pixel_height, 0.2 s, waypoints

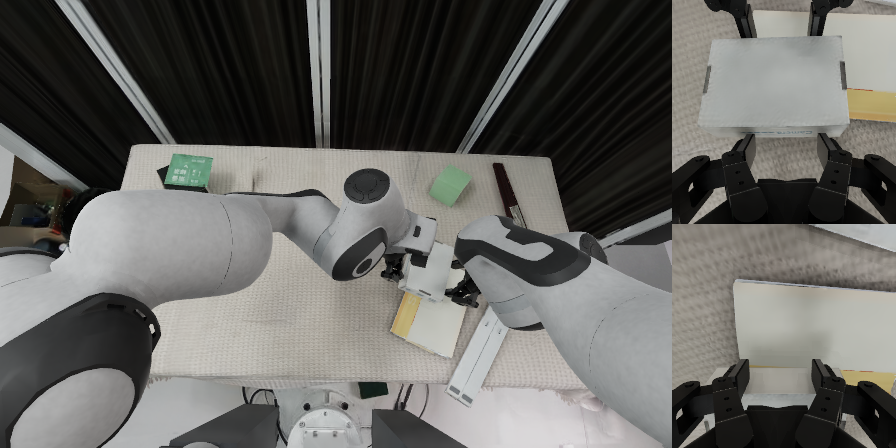R 282 802 177, -31 94 10, -33 -1 -94, 56. L 166 783 213, 34 94 -10, -33 2 -95, 56. Camera 863, 2 93 36, 100 -2 0

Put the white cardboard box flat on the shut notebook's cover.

R460300080503500505499 L418285085497501498499
